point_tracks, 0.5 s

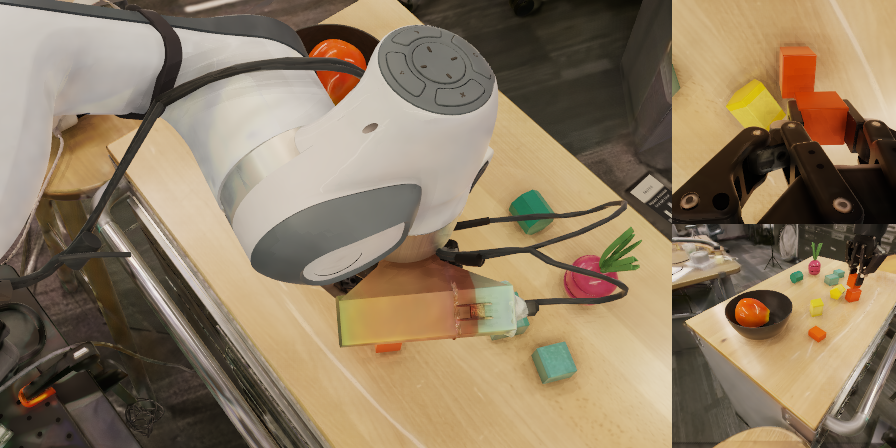R 43 70 699, -3 47 88, -99 9 -8, 32. Camera 726, 0 -48 -88
0: (391.4, 240.5, 0.593)
1: (405.1, 291.7, 0.701)
2: (353.2, 296.8, 0.697)

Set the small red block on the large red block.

0: (400.4, 256.7, 0.586)
1: (400.6, 308.0, 0.692)
2: (380.6, 310.4, 0.691)
